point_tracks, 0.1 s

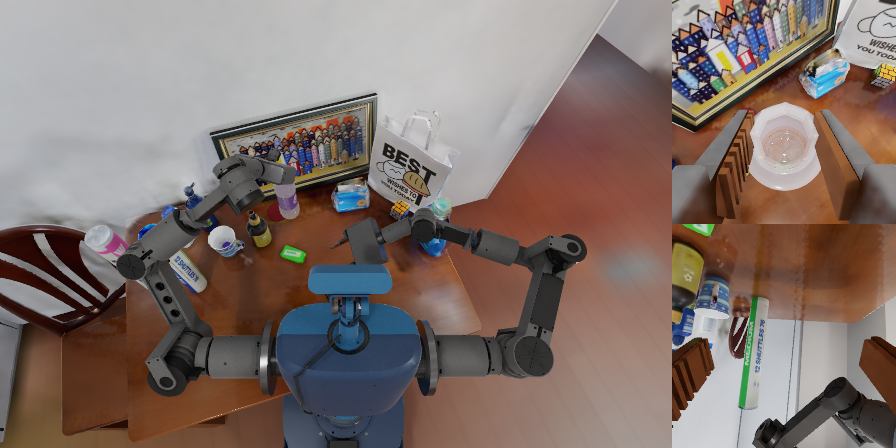R 3 104 1078, -81 41 42, 23 88 -41, 68. L -156 -151 991, 22 -13 97, 94 28 -17, 27. Camera 1219, 0 -50 -87
0: (370.4, 242.8, 1.028)
1: (333.6, 244.8, 1.096)
2: (340.3, 271.4, 1.060)
10: (262.7, 169.5, 0.875)
11: (288.1, 172.5, 0.987)
12: (272.9, 168.3, 0.995)

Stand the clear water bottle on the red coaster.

10: (268.2, 164.8, 0.879)
11: (286.1, 165.5, 0.995)
12: (279.1, 164.3, 0.997)
